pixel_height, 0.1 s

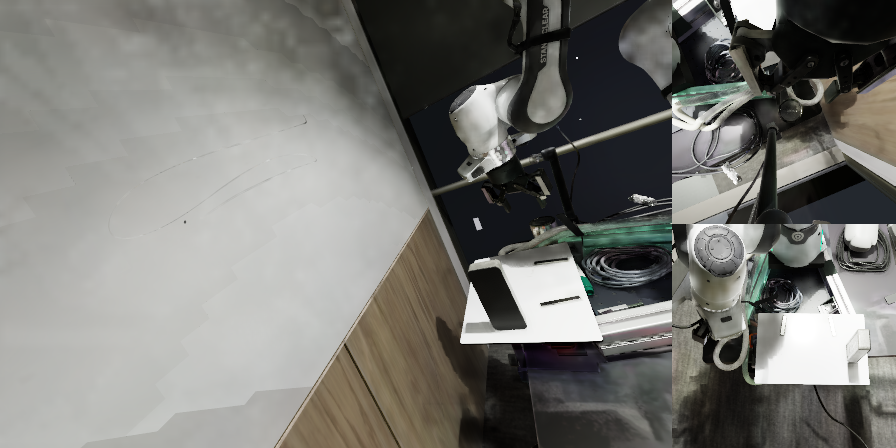R 407 314 715, 25 95 19, -59 -1 81, 79. Camera 437, -9 17 98, 89 45 0

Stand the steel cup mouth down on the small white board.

R535209109503504493501
